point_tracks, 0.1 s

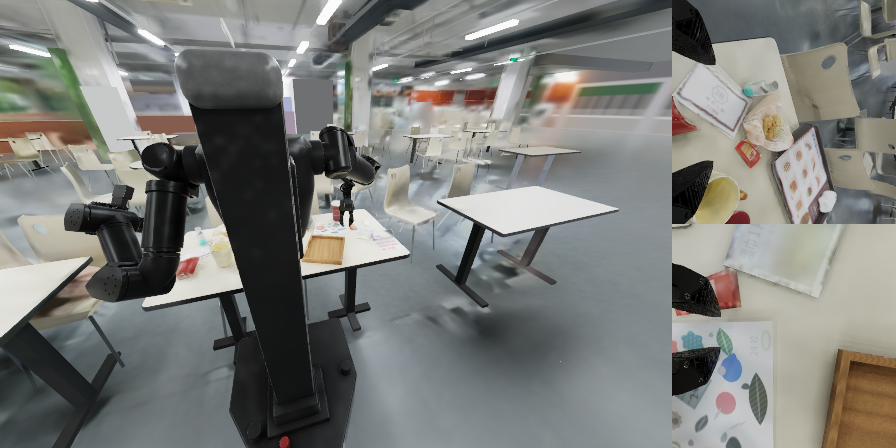R 64 9 1368, 0 87 49, -100 2 -3, 31. L -717 16 915, 10 11 99, 99 9 -11, 92. Camera 708, 0 -87 -49
0: (346.6, 208.2, 1.309)
1: (350.2, 225.3, 1.369)
2: (342.1, 225.5, 1.367)
10: (137.3, 224.9, 0.797)
11: (178.1, 229.1, 0.909)
12: (154.0, 226.7, 0.922)

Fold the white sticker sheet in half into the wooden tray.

0: (346.6, 209.1, 1.310)
1: (350.3, 226.2, 1.370)
2: (342.2, 226.3, 1.368)
